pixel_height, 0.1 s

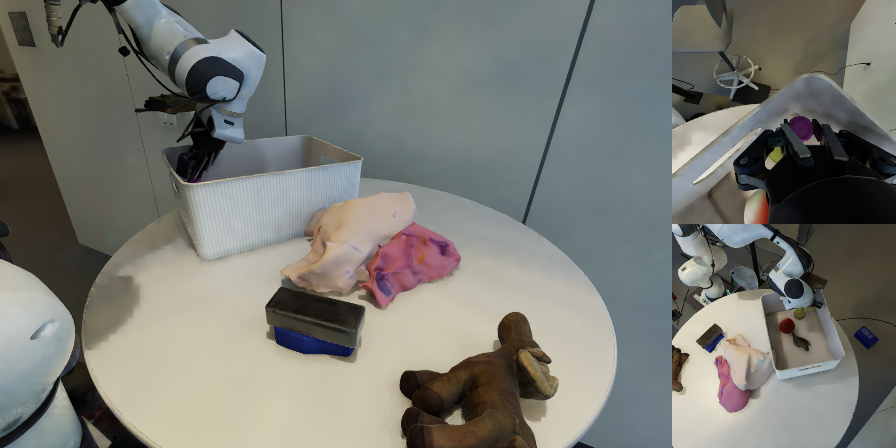R -339 266 748, -51 85 11, 20 -1 98, 45. Camera 353, 1 44 90, 100 -3 0

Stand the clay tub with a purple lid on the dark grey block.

R192142184498499500460
